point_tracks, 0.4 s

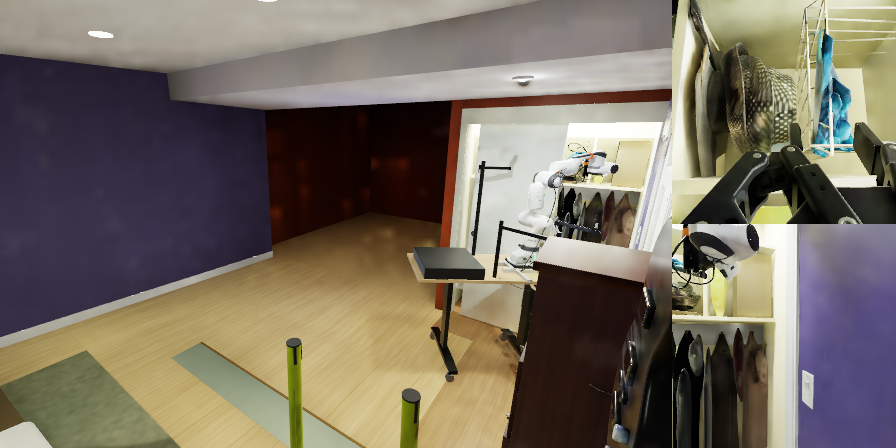R 2051 -491 2837, 6 -26 96, -1 -97 -26, 44. Camera 1067, 0 -96 -26
0: (594.4, 165.9, 2.721)
1: (584.0, 168.4, 2.845)
2: (585.5, 160.5, 2.828)

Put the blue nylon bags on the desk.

0: (590.9, 164.1, 2.743)
1: (580.7, 166.8, 2.868)
2: (582.3, 158.5, 2.849)
